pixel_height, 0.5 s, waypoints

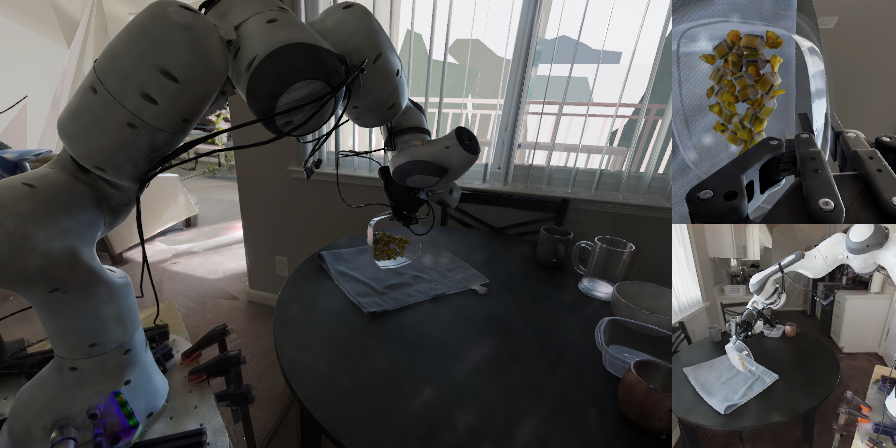R 161 368 929, -29 72 63, -27 -69 67, 16. Camera 570, 0 39 92, 100 -1 0

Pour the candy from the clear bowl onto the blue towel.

R393214203526503509484
